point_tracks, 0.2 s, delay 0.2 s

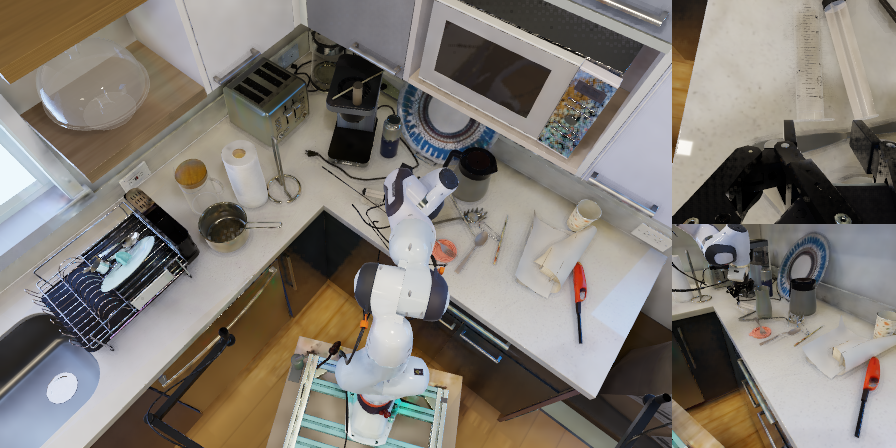R 225 -72 1643, -31 18 94, 50 -81 32, 46. Camera 1502, 0 -49 -87
0: (413.5, 196.6, 1.530)
1: (393.9, 211.5, 1.632)
2: (402.1, 197.1, 1.653)

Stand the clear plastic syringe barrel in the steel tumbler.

0: (402.6, 199.9, 1.601)
1: (384.5, 214.4, 1.702)
2: (392.0, 200.3, 1.723)
